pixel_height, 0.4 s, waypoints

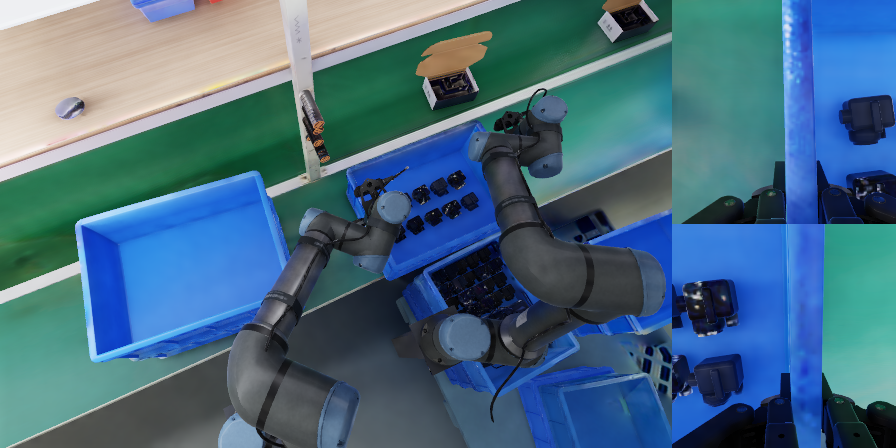R 531 1123 570, 0 100 0, 92 0 39, 17. L 103 1121 390, -11 97 24, 92 0 40, 17. Camera 1270, 0 95 32, 100 0 0

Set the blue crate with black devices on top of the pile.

R503165162500500501483 L370218164501500500483
